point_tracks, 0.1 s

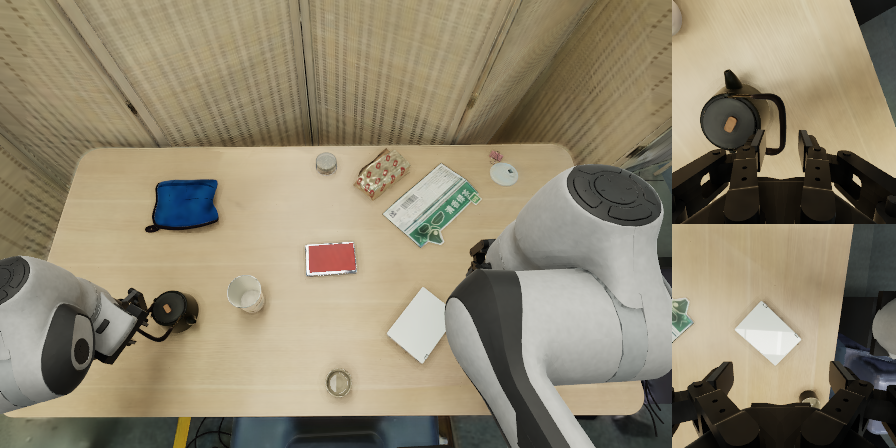R 226 125 596, 1 46 89, 7 89 -46, 85. L -397 209 747, 1 43 90, -46 80 -38, 31. Camera 895, -1 -43 -90
0: (510.3, 278.0, 0.490)
1: (472.0, 272.0, 0.620)
2: (488.3, 337.7, 0.572)
10: (98.9, 317.6, 0.639)
11: (125.2, 342.1, 0.738)
12: (142.3, 318.8, 0.757)

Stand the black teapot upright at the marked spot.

10: (98.6, 317.4, 0.639)
11: (125.0, 341.8, 0.738)
12: (142.1, 318.4, 0.757)
